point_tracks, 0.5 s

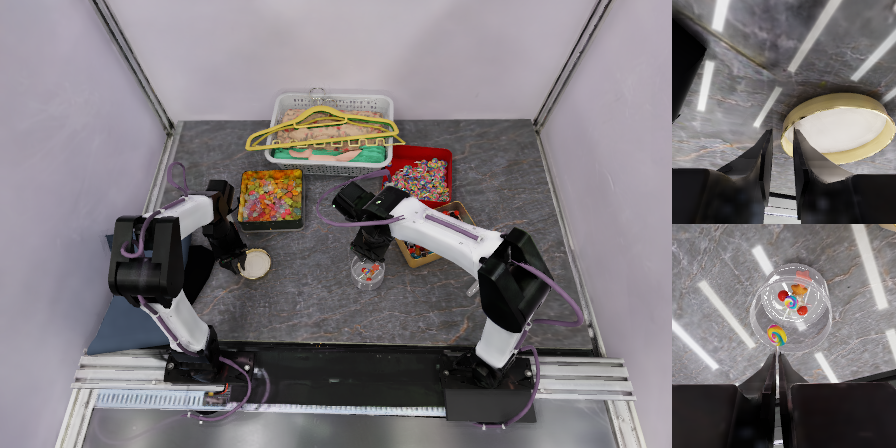R 69 74 960, 5 24 97, 86 48 -17, 1. L -251 108 1070, 4 50 86, 91 -38 18, 15. Camera 989, -4 -50 -87
0: (367.1, 246.7, 0.844)
1: (362.1, 254.0, 0.962)
2: (370.2, 258.6, 0.958)
10: (225.1, 244.8, 0.967)
11: (244.2, 263.7, 1.074)
12: (231.0, 269.2, 1.067)

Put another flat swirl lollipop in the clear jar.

0: (364.9, 254.6, 0.885)
1: (364.8, 262.6, 1.002)
2: (372.2, 266.4, 0.998)
10: (225.1, 244.8, 0.967)
11: (244.2, 263.6, 1.073)
12: (231.1, 269.1, 1.067)
